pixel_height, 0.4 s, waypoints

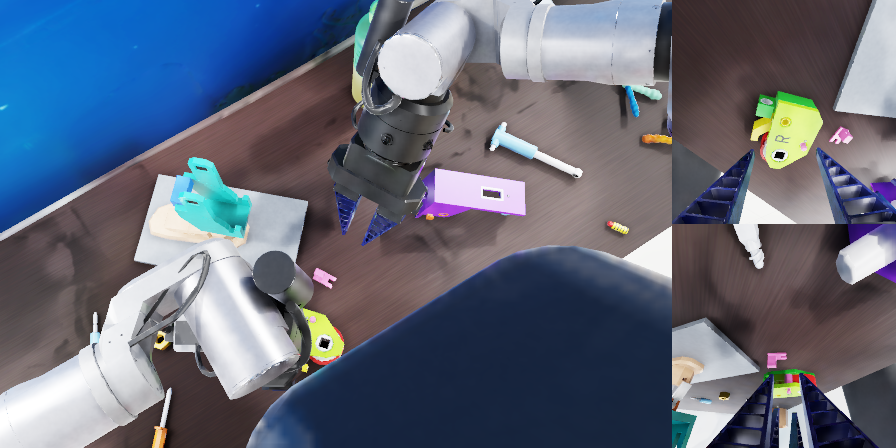R 27 809 235, -23 89 -38, 88 2 -48, 28. L -53 807 101, 8 99 6, 0 -6 100, 64. Camera 878, 0 96 29, 100 0 0

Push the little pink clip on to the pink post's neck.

R357233068500500500501 L291341071502482494499
